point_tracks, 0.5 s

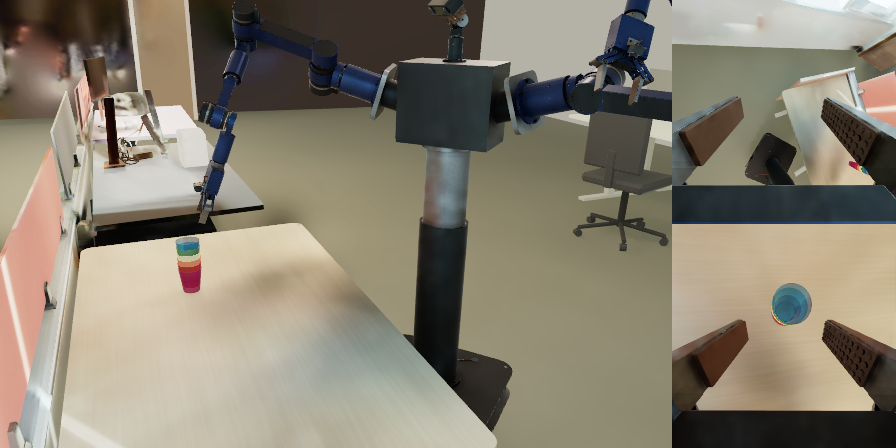R -432 -24 1889, -36 86 36, -26 -46 85, 73. L 606 -276 1284, -30 94 -18, -94 -32 -12, 75. Base. Head -47 46. Camera 893, 0 -94 -34
0: (211.7, 183.2, 1.846)
1: (201.8, 223.2, 1.850)
2: (200.0, 210.1, 1.929)
10: (627.1, 47.9, 1.305)
11: (595.7, 89.1, 1.278)
12: (634.5, 104.4, 1.289)
base: (0.000, 0.000, 0.000)
head: (-0.815, 0.805)

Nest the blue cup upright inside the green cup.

0: (219.0, 173.5, 1.848)
1: (208.7, 213.5, 1.848)
2: (206.7, 200.8, 1.930)
10: (627.0, 47.9, 1.305)
11: (595.6, 89.1, 1.278)
12: (634.5, 104.4, 1.289)
base: (0.000, 0.000, -0.002)
head: (-0.813, 0.804)
